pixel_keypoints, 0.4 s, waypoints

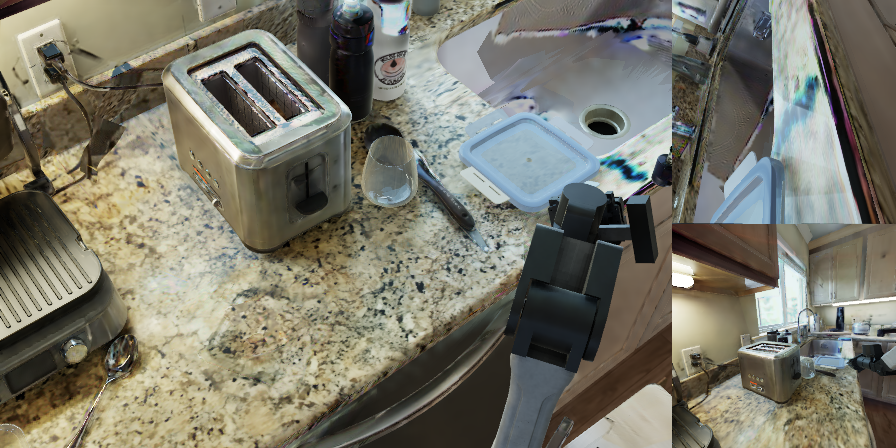R 357 -41 1338, 49 -46 74, 27 89 38, 1. Camera 1025, 0 -64 -77

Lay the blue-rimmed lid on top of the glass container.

R694475459733401447732414449
